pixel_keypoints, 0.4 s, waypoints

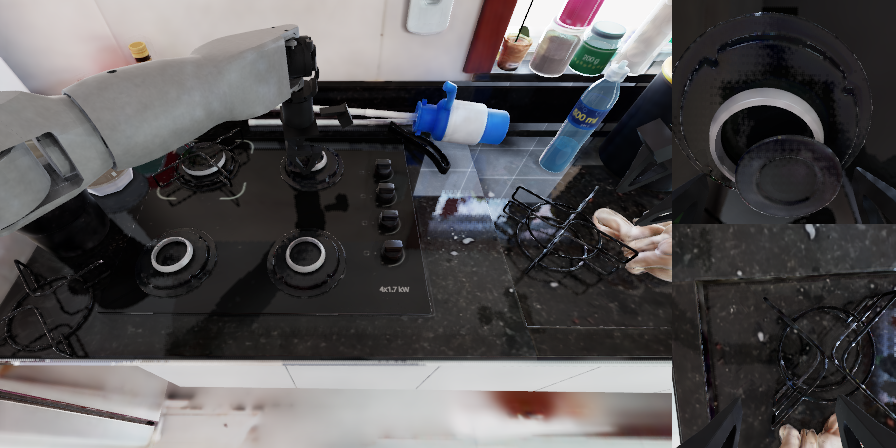R 434 -30 480, -34 53 77, 6 -81 58, 59. L -72 -149 713, 0 60 80, 19 79 -58, 89. Base. Head 0 54. Camera 542, 0 -59 -81

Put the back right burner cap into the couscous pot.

R883380501812504497785438503 L462329508470430505464376509 B500500500
